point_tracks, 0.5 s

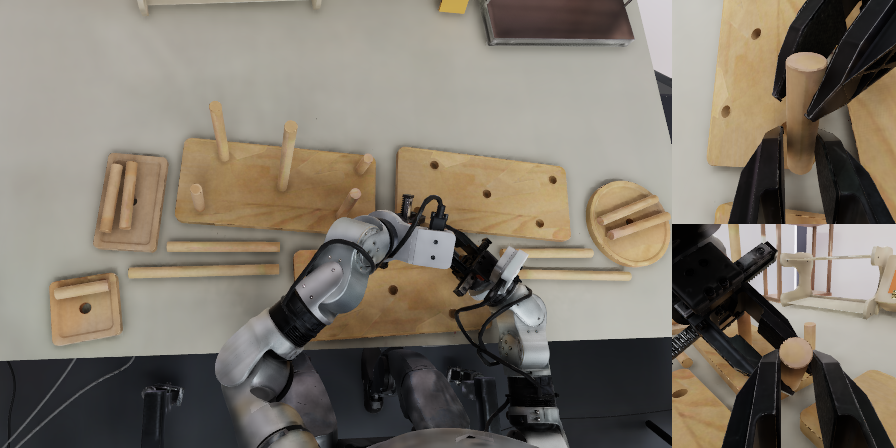R 145 14 665, -73 -68 -8, 63 -71 33, 14. L 122 4 682, 58 -13 80, -11 96 24, 14. Camera 704, 16 -26 -95
0: (495.8, 290.0, 0.675)
1: (430.5, 242.3, 0.660)
2: (443.9, 225.2, 0.671)
10: (377.4, 239.5, 0.585)
11: (417.6, 237.6, 0.686)
12: (421.1, 215.4, 0.677)

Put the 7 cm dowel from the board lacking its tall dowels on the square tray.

0: (496.7, 289.2, 0.674)
1: (424.8, 250.1, 0.653)
2: (450.3, 216.8, 0.675)
10: (376.7, 235.5, 0.579)
11: (417.9, 230.2, 0.678)
12: (420.2, 216.9, 0.673)
